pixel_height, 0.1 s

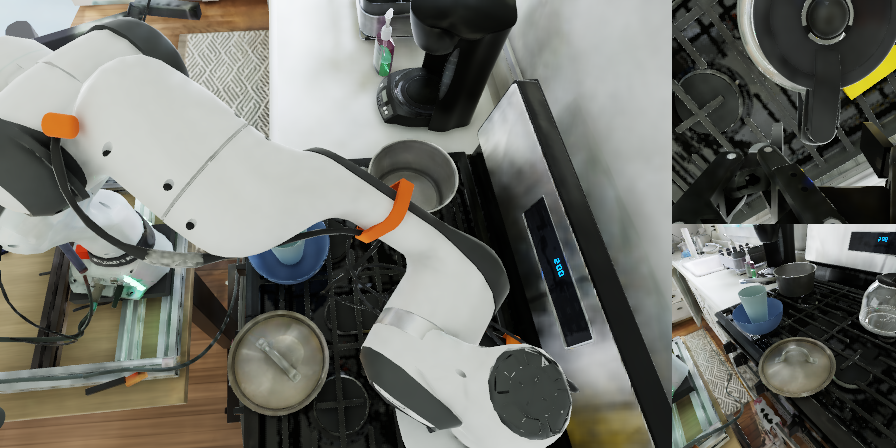R 161 701 31, 2 100 -2, 87 -3 -50, 59. Camera 905, 0 89 45, 100 0 0

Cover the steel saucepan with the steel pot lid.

R413404215502479502501
